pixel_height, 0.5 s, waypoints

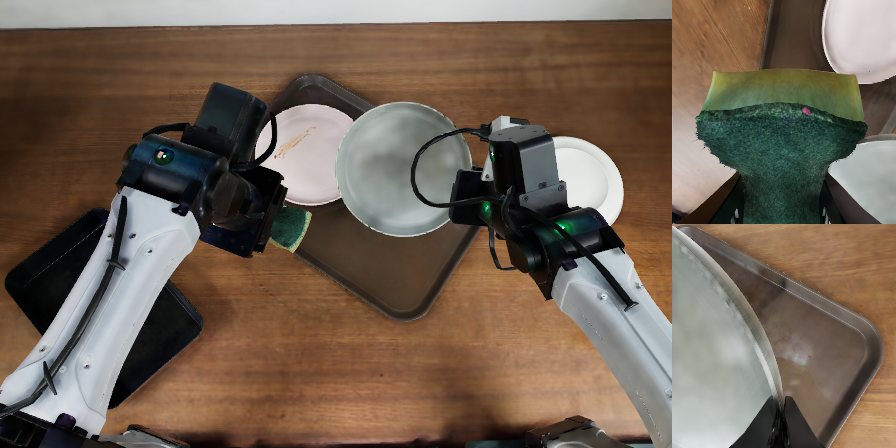R 183 738 342, -13 77 62, 98 18 -1, 4. L -78 704 276, 26 95 19, 35 -27 90, 36. Camera 921, 1 93 36, 100 -1 0

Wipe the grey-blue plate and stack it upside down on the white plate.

R510122211542463450496 L257232204495506500498
